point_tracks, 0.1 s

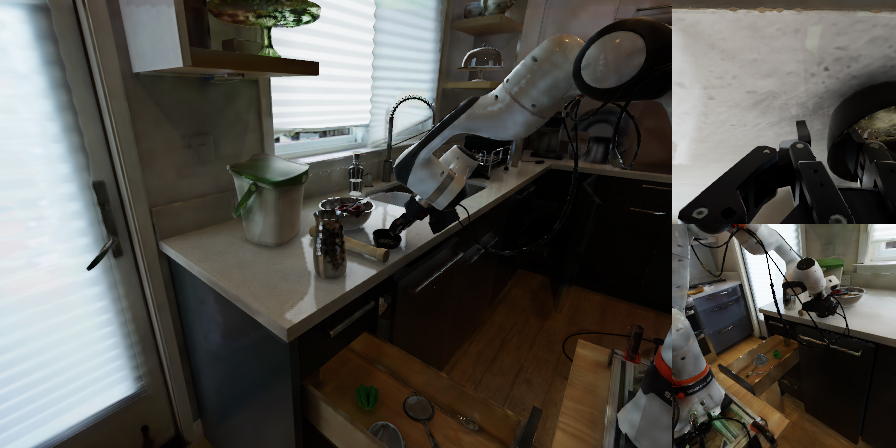R 184 34 1048, -43 62 66, -67 27 -69, 29. Camera 428, 1 -93 -36
0: (415.2, 210.2, 0.969)
1: (397.4, 232.4, 1.065)
2: (389.0, 236.8, 1.031)

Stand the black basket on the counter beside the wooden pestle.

0: (417.1, 206.8, 0.961)
1: (399.0, 229.6, 1.056)
2: (390.6, 233.9, 1.023)
